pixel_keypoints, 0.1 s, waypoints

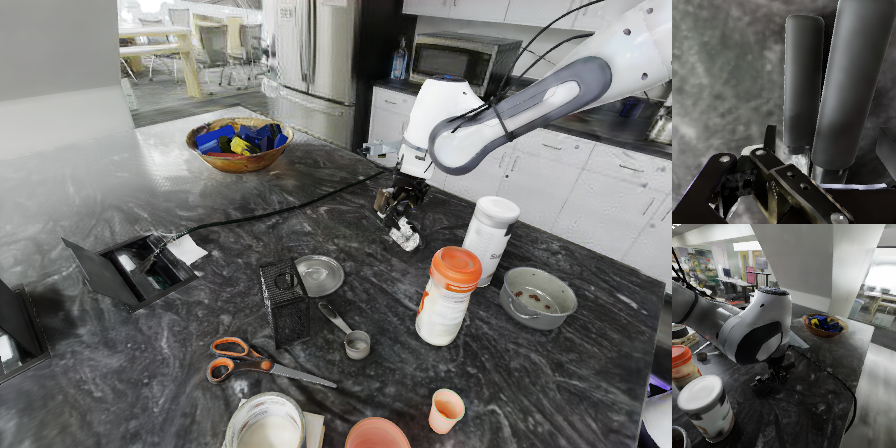R 144 -11 832, -19 76 62, 85 -19 50, 75. Camera 501, 4 -81 -59

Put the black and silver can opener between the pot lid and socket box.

R568439514538501514566493511
